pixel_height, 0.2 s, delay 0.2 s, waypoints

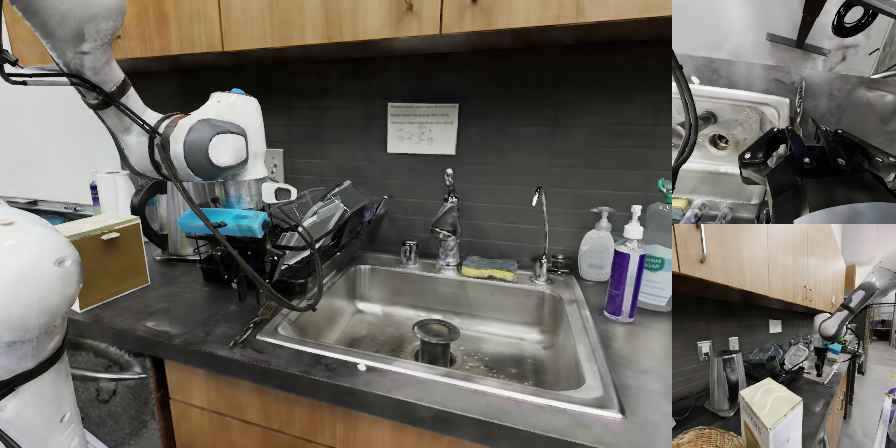R -157 323 674, 1 100 -1, -96 1 29, 32. Camera 386, 0 27 96, 100 2 0

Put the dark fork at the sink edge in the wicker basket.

R251308039501501500501
